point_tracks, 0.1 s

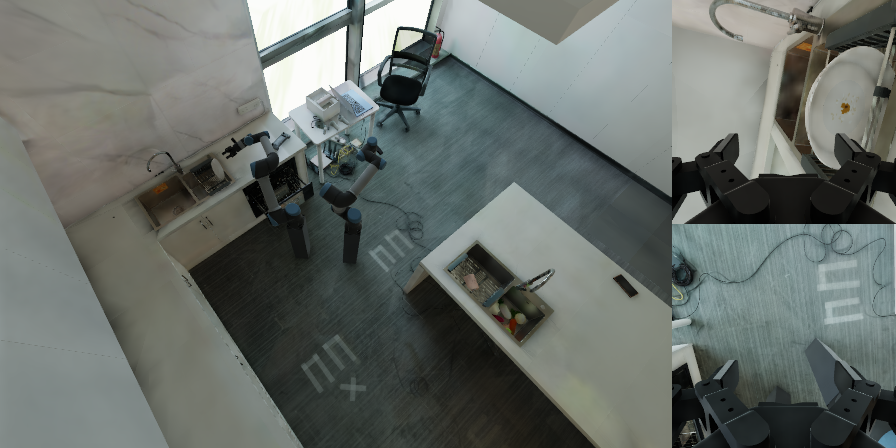R 276 -482 2670, 4 43 90, 51 77 -39, 85. L -979 -598 2915, -80 59 -6, 5 18 98, 85. Camera 2874, 0 -45 -89
0: (371.0, 155.1, 2.562)
1: (366.6, 159.8, 2.690)
2: (373.8, 168.9, 2.650)
10: (236.1, 148.3, 2.923)
11: (227.1, 158.4, 2.967)
12: (222.6, 153.8, 2.864)

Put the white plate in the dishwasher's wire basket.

0: (387.5, 151.7, 2.568)
1: (384.9, 155.8, 2.699)
2: (389.6, 165.8, 2.653)
